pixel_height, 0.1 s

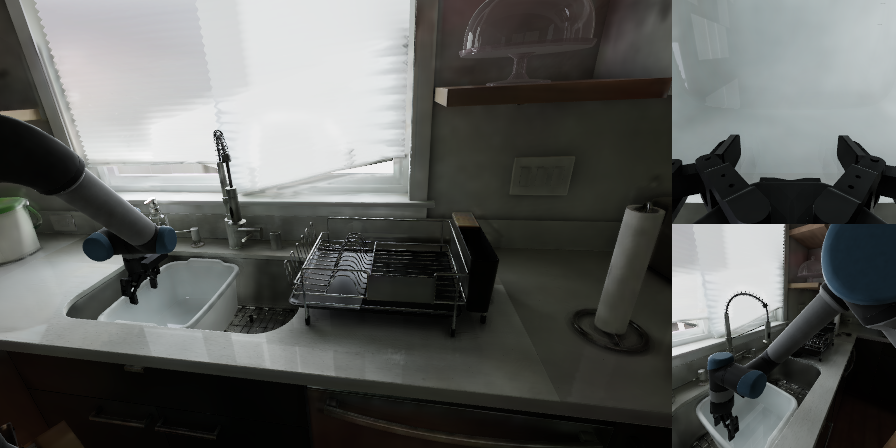R -672 608 938, -10 99 2, -19 0 -98, 85. Camera 792, -2 38 92, 100 5 0

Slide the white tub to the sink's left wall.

R138294184500500500500
